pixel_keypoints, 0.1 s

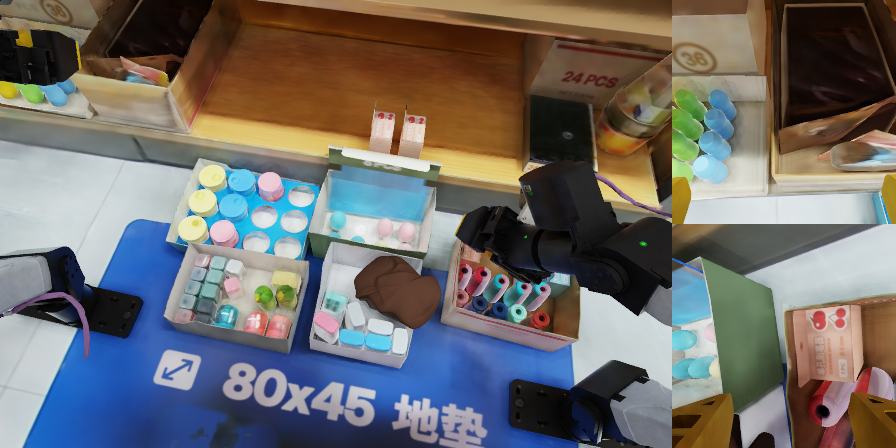R 217 27 644, -31 -2 95, 82 50 28, 54. L -410 -244 590, 17 -43 89, 98 18 -10, 93. Camera 703, 0 -47 -88

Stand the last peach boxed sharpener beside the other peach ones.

R703540517619504499653540514 L130245500241244500166226500
